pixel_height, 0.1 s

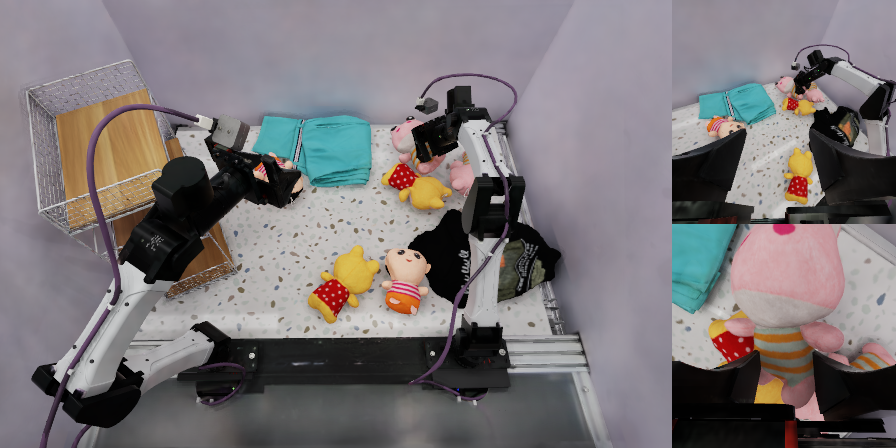R 262 885 708, -32 84 43, 86 6 51, 63. L -118 551 419, 54 14 83, 84 -19 -51, 89. Camera 980, -1 88 47, 100 1 0

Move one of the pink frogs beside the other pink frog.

R433150085511499496460 L275165429
